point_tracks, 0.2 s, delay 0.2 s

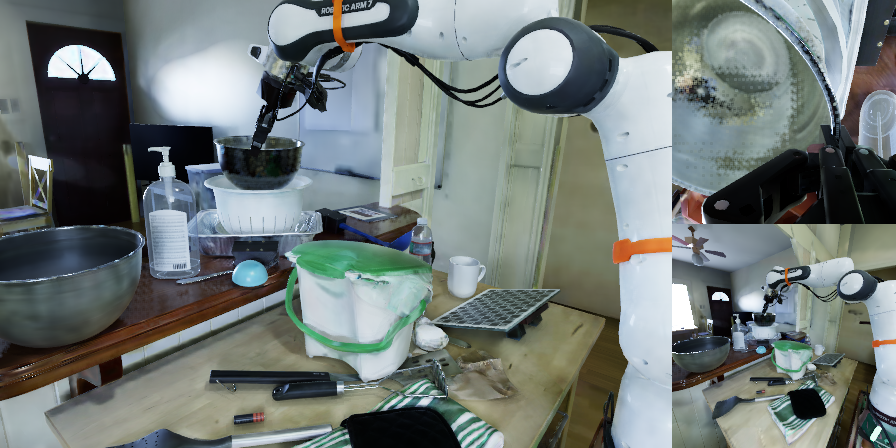R -174 -159 935, -41 80 43, 3 49 -87, 7. Camera 518, 2 -96 -27
0: (274.6, 98.3, 0.883)
1: (256.1, 147.9, 0.947)
2: (254.5, 152.2, 0.923)

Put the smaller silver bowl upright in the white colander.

0: (276.4, 105.1, 0.908)
1: (256.6, 154.2, 0.963)
2: (255.6, 157.0, 0.945)
